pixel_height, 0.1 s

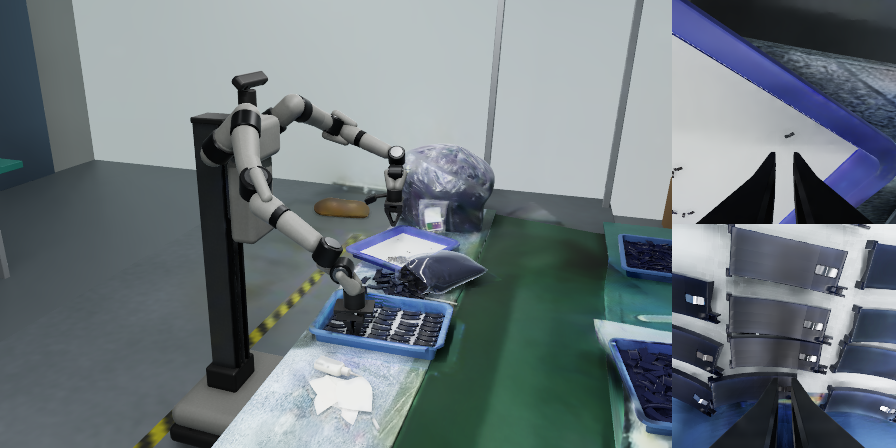R 51 813 1371, 4 100 1, 99 -3 -16, 8. L 216 760 2093, 0 100 0, 17 0 99, 11. Camera 836, 0 34 94, 100 0 0

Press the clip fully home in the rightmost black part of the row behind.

R358335026499506497499 L394223078500500501501
